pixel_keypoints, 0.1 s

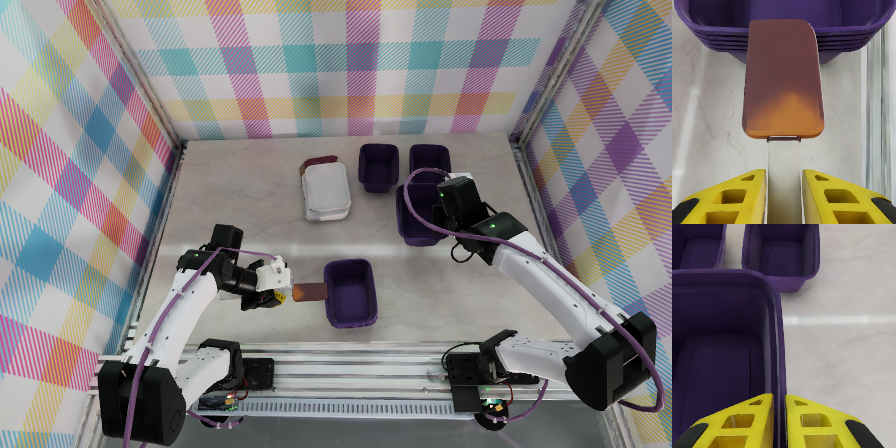R 262 -27 875, 7 -23 97, 100 -2 -8, 6. L -129 161 873, 64 35 69, 8 86 -51, 16. Camera 947, -4 -52 -85

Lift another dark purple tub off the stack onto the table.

R640454533616440525624439528 L402586487445607495445594484
